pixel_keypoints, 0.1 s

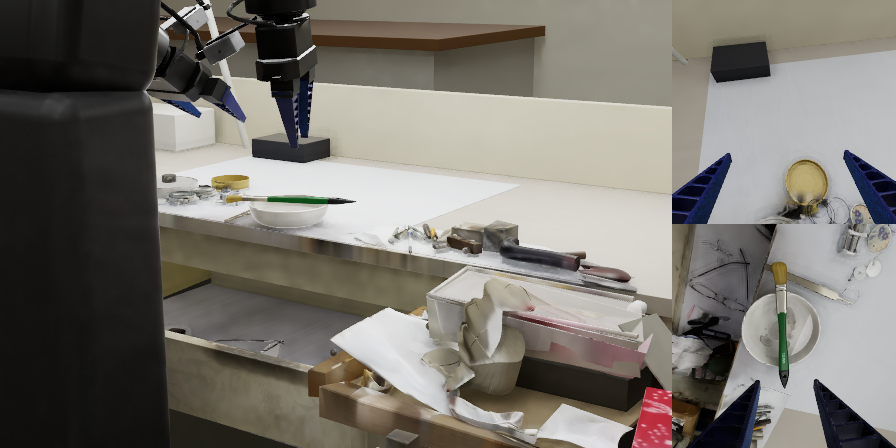R -49 -113 1411, 3 94 33, 22 -33 92, 49. L -177 -166 1664, 59 41 70, 72 13 -69, 103. Camera 335, -1 -97 -23

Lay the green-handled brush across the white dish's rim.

done
